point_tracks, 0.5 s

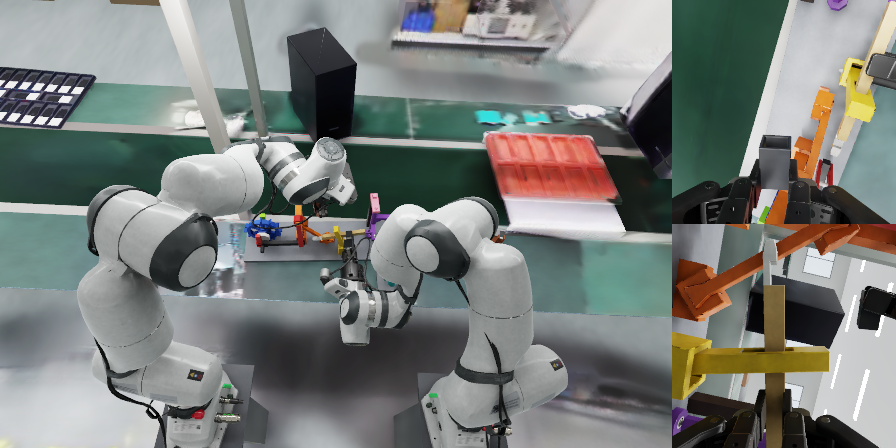R 46 39 1221, -4 -85 52, -20 -51 -84, 17. L -63 -54 1180, -14 34 93, 24 92 -31, 24. Camera 1185, 2 -53 -85
0: (352.0, 269.1, 1.158)
1: (350.8, 238.5, 1.236)
2: (349.0, 233.2, 1.206)
10: (320.1, 191.1, 1.068)
11: (317.9, 213.4, 1.173)
12: (314.8, 200.9, 1.186)

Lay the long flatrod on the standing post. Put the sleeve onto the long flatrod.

0: (352.4, 270.1, 1.167)
1: (350.8, 238.6, 1.238)
2: (349.7, 235.7, 1.221)
10: (320.1, 191.2, 1.068)
11: (317.1, 210.0, 1.177)
12: (315.7, 204.3, 1.183)
